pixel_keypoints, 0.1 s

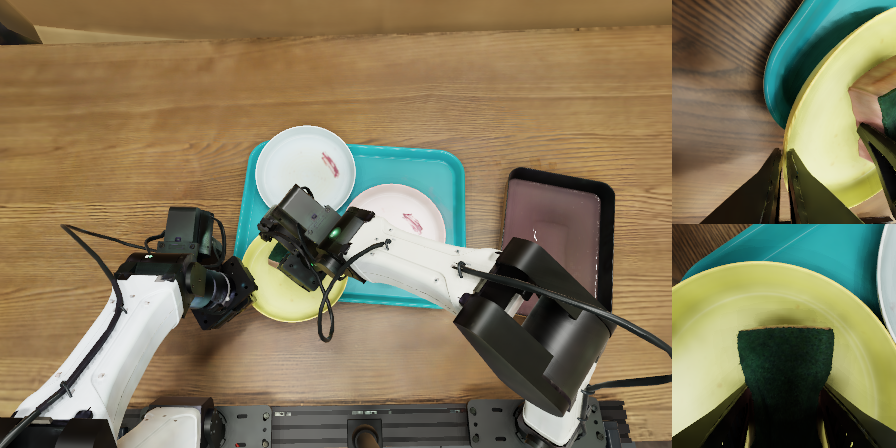R -64 65 782, -37 22 90, 53 -75 39, 46. L -145 123 746, 30 25 92, 76 -64 -8, 2. Camera 788, -2 -33 -95

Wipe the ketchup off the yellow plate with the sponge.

R495565499462600502483559499 L372598500417606500409616500
